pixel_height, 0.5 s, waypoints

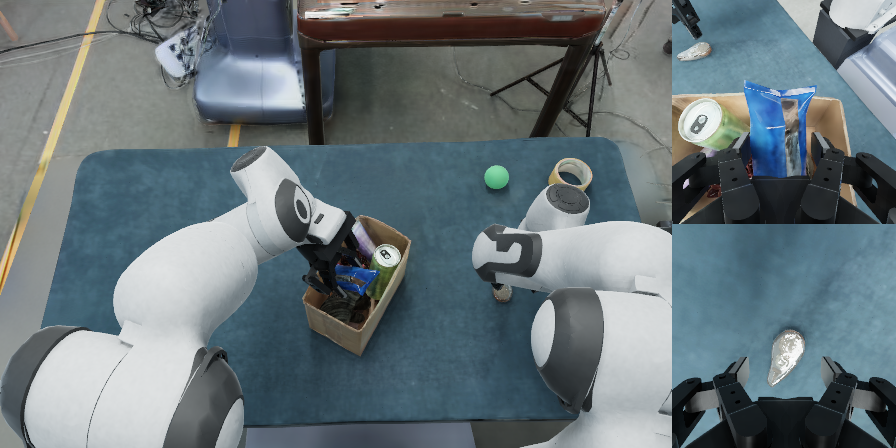R 372 1087 471, 0 100 0, -93 0 -38, 70. L 12 972 423, 49 83 -28, -50 1 -87, 56. Camera 1166, -1 87 49, 100 1 0

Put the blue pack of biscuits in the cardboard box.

R511279078500502500499 L350289143498501499500
